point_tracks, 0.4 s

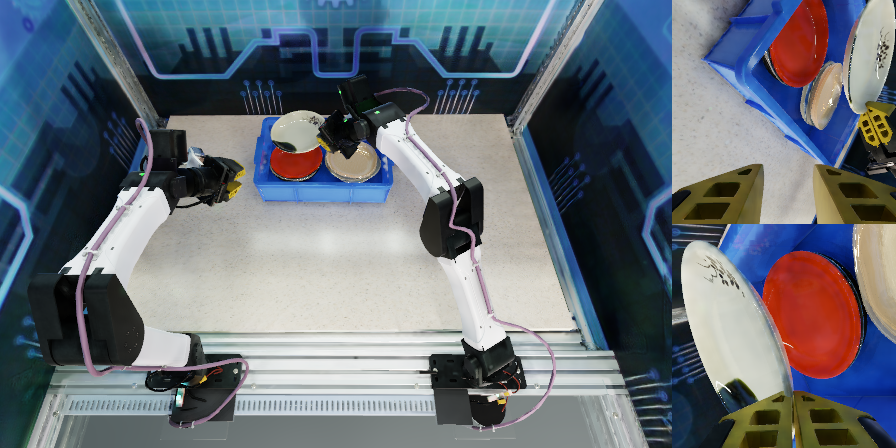R -34 -209 912, -57 0 82, 59 69 41, 3. L -219 -102 814, 49 -16 85, 42 -81 -40, 28. Camera 846, 0 -50 -87
0: (351.4, 131.6, 0.813)
1: (320.0, 138.1, 0.907)
2: (325.5, 145.1, 0.916)
10: (195.2, 182.6, 0.712)
11: (242.5, 169.9, 0.804)
12: (235.9, 188.1, 0.824)

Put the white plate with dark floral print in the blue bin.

0: (349.8, 131.4, 0.816)
1: (320.0, 138.5, 0.912)
2: (324.8, 144.7, 0.920)
10: (193.3, 184.6, 0.709)
11: (240.8, 171.4, 0.802)
12: (234.3, 190.0, 0.821)
